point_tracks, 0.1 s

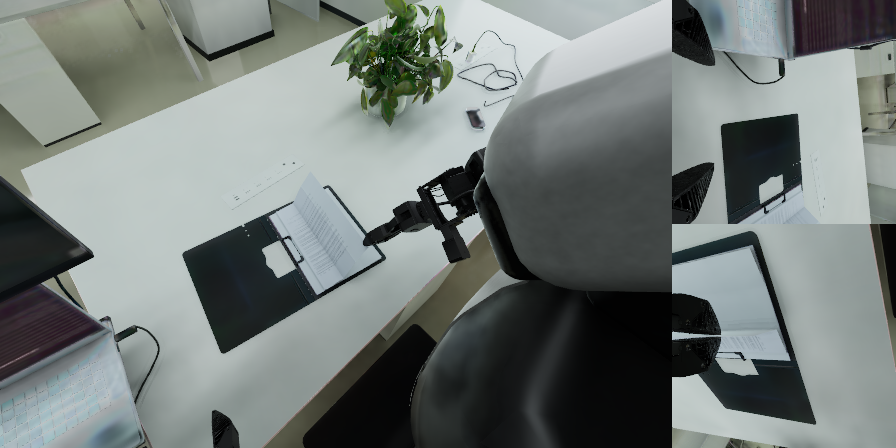R 78 47 771, -67 45 59, -66 -1 -75, 1. L -227 296 457, -38 -29 88, 89 -37 26, 92. Camera 798, 0 -55 -83
0: (406.3, 220.7, 0.700)
1: (369.8, 242.6, 0.779)
2: (364.9, 242.9, 0.764)
10: (175.4, 516.2, 0.352)
11: (219.4, 405.3, 0.472)
12: (141.1, 446.4, 0.442)

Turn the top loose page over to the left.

0: (401.9, 221.2, 0.685)
1: (365.4, 243.6, 0.764)
2: (360.4, 244.0, 0.749)
